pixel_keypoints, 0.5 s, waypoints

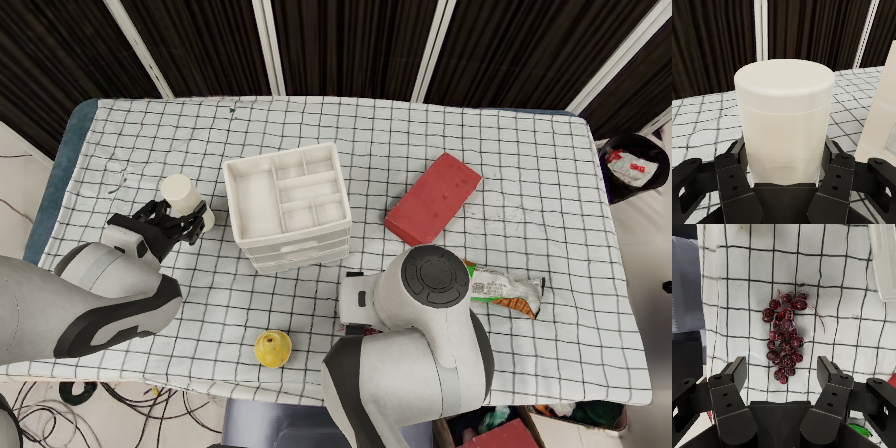R 84 172 690, -5 37 93, 3 -93 37, 62. L -321 -47 826, 32 -69 64, 94 32 -13, 58. Camera 861, -1 -36 -93

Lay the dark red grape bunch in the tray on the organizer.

R555630539546676536547614531 L321527515363470514347462507
